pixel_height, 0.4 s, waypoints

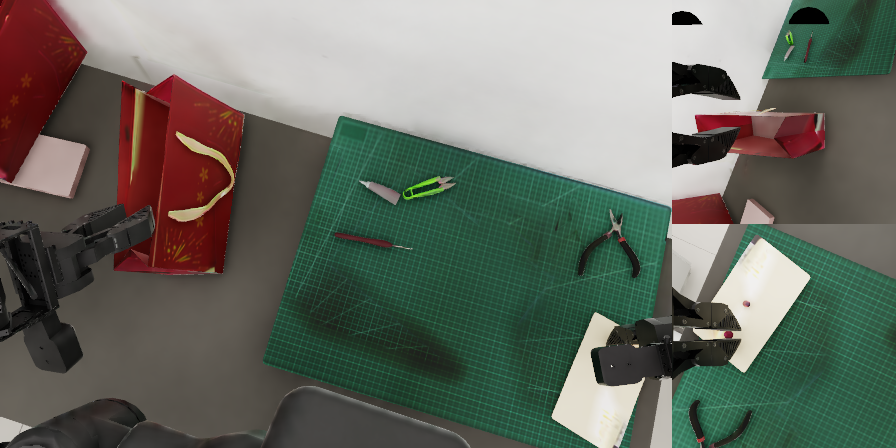R 446 975 21, -1 100 0, -13 -1 99, 11. L -269 780 188, 35 76 55, -93 33 13, 40. Camera 1016, 0 98 22, 100 0 0

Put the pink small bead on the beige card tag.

R619350039500500500489 L133217236500500500501
